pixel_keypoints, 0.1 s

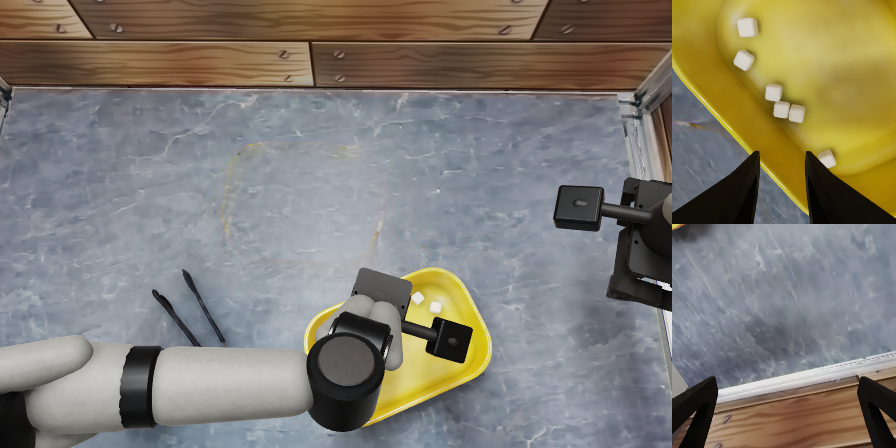R 332 39 580, 3 34 94, 31 -90 32, 89. L 58 122 665, 15 17 97, -29 95 -12, 28. Camera 777, -3 -33 -94

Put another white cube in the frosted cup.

R847496500778613501790489499 L569629515567661510575603513
